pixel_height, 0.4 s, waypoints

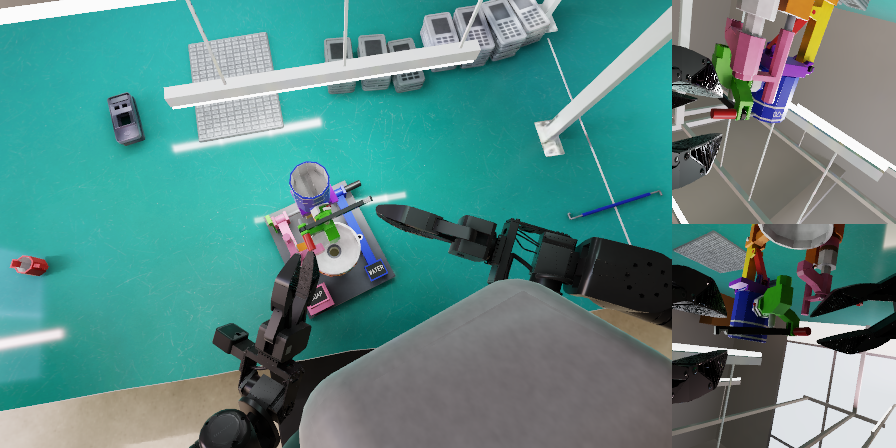R 74 571 180, -94 9 34, -15 -98 -14, 34. L -52 606 113, 25 -40 88, -45 -85 -27, 36. Camera 861, 0 96 27, 100 0 0

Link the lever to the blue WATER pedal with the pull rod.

R383212291500500500501 L302266250500500500501
